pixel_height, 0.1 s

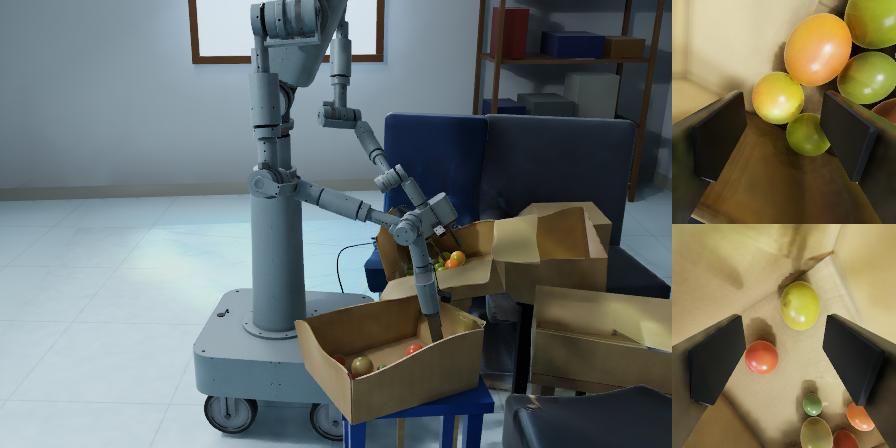R 259 874 1594, 24 97 0, -7 2 -100, 62. L 364 839 2046, 54 84 -1, -83 53 -18, 59. Base. Head -24 71. Camera 1027, 0 34 94, 100 0 0

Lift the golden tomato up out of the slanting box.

R436309200510499497501 L452253182500500500499
